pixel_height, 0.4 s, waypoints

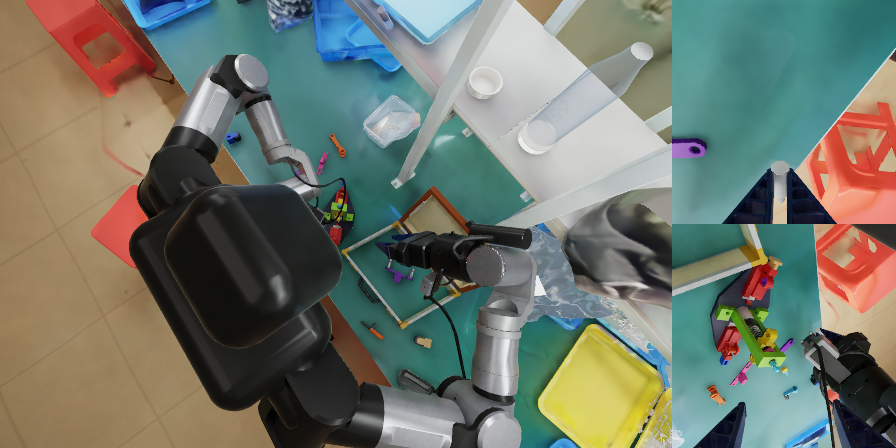R 122 763 134, -56 79 23, -80 -46 -38, 54. L -164 975 277, -19 98 9, -44 0 -90, 10. Camera 1044, 0 97 23, 100 0 0

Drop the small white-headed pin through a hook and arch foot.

R387241282500500500499 L269223100496448513490
